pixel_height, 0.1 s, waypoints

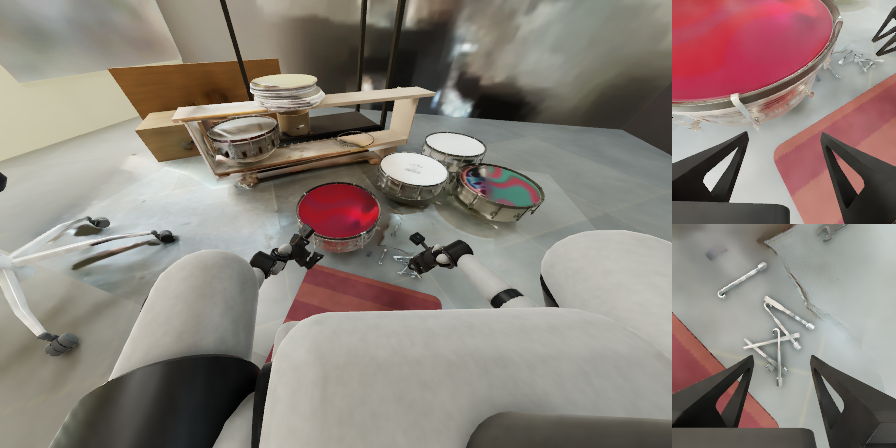R 330 692 425, -21 91 35, 86 0 51, 69. L -95 614 441, 59 62 52, 66 0 -75, 89. Base. Camera 752, -1 73 69, 100 1 0

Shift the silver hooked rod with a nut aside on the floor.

R415263058501500500501 L314250135501499501499 B499500500
